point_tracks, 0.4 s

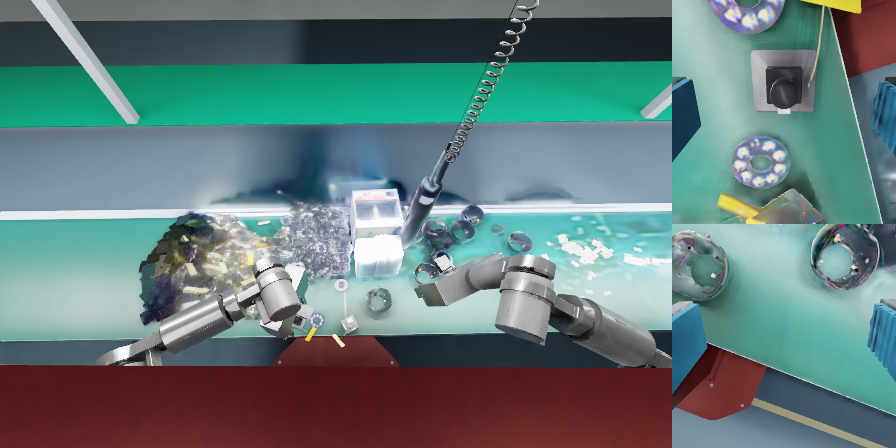R 229 141 670, -10 28 96, 92 -35 20, 74. L -105 242 759, 5 55 84, -32 80 -51, 74. Base. Head 0 60. Camera 834, 0 -50 -87
0: (462.0, 280.5, 0.555)
1: (417.7, 293.4, 0.661)
2: (452.3, 277.4, 0.679)
10: (287.0, 301.7, 0.659)
11: (288.5, 334.4, 0.735)
12: (302.6, 299.8, 0.783)
base: (0.000, 0.000, 0.000)
head: (0.000, 1.050)

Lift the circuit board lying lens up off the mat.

0: (462.1, 280.5, 0.555)
1: (417.7, 293.4, 0.661)
2: (452.3, 277.4, 0.679)
10: (287.2, 302.0, 0.662)
11: (291.3, 327.4, 0.748)
12: (299.9, 306.4, 0.777)
head: (0.000, 1.048)
